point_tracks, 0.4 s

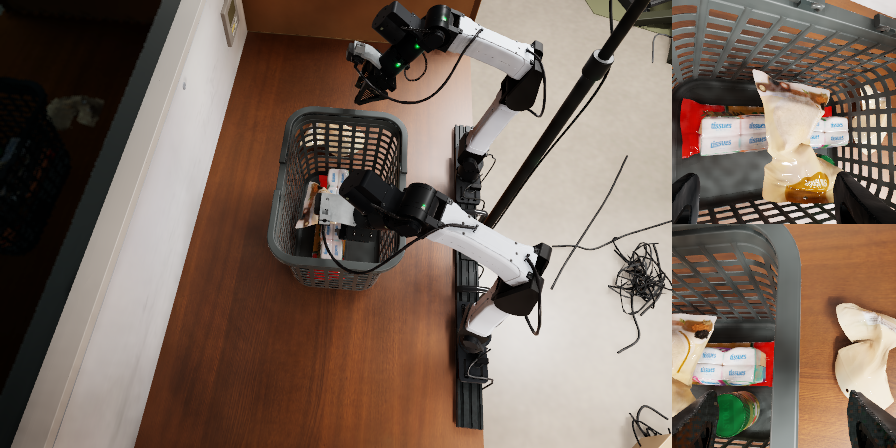R 59 -321 1184, -64 45 63, 5 -79 61, 60. L 12 -19 1015, -47 -1 88, 10 -99 4, 60. Camera 1235, 2 -47 -88
0: (395.3, 59.9, 1.108)
1: (359.9, 102.9, 1.159)
2: (360.4, 82.4, 1.208)
10: (372.4, 214.9, 0.909)
11: (343.6, 196.1, 1.017)
12: (339.7, 234.2, 1.013)

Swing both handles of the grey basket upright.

0: (384.8, 68.3, 1.120)
1: (350.8, 110.6, 1.173)
2: (352.8, 90.3, 1.222)
10: (374.1, 245.7, 0.909)
11: (338.0, 236.3, 1.015)
12: (334.5, 273.9, 0.991)
